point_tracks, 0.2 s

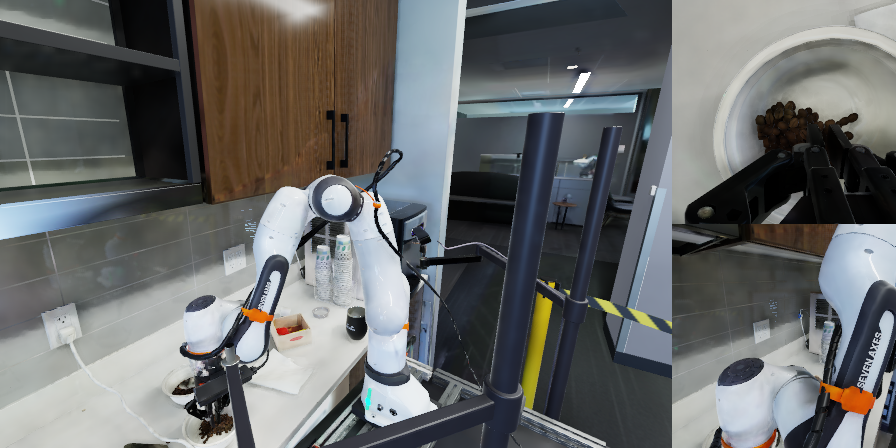R -322 520 850, 0 97 25, -74 17 -65, 7. Camera 771, 0 -97 -25
0: (210.4, 381.6, 0.819)
1: (220.0, 416.7, 0.858)
2: (209.9, 422.5, 0.841)

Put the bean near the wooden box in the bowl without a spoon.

0: (210.5, 385.2, 0.821)
1: (218.6, 420.9, 0.858)
2: (211.2, 425.3, 0.845)
